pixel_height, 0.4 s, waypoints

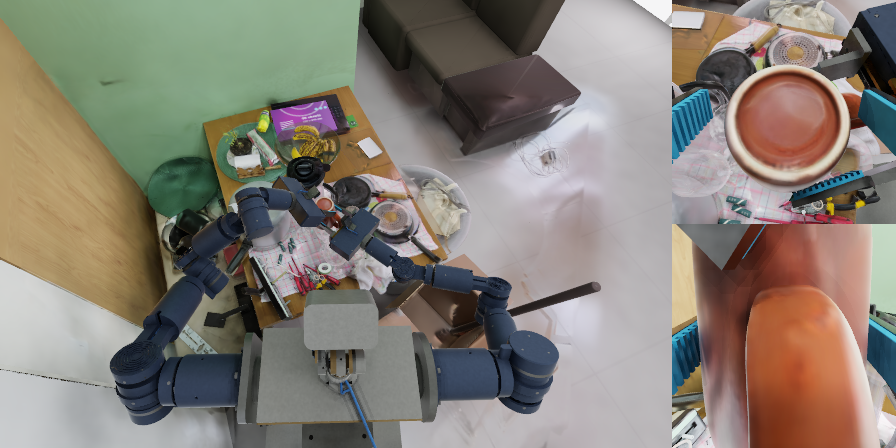R -20 971 591, -78 1 62, 62 1 78, 74. L -22 925 595, 59 71 40, 56 -1 -83, 81. Camera 1288, 1 87 49, 100 -2 0

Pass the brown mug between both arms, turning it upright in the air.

R325212321500501501460 L316203398500501501499
